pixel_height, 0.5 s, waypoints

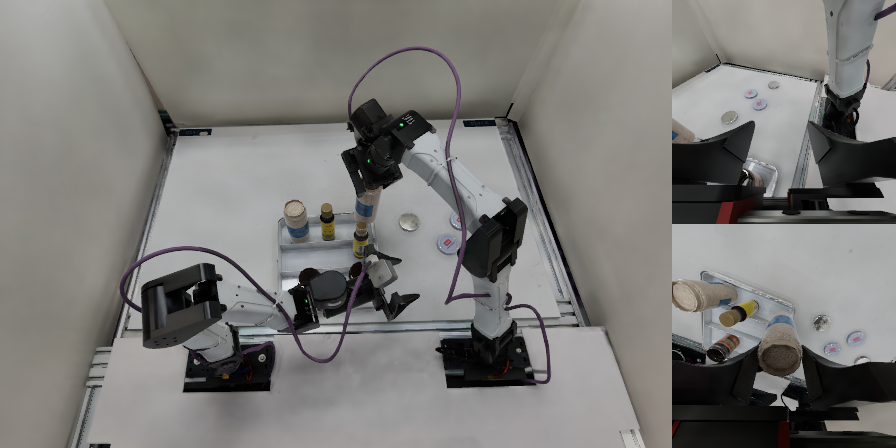R 65 735 538, -21 91 35, 91 5 42, 59. L 134 768 318, 93 0 37, 37 0 -93, 85. Camera 950, -2 86 51, 100 2 0

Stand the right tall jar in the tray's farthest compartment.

R362194193502505496459 L405278182500500500501
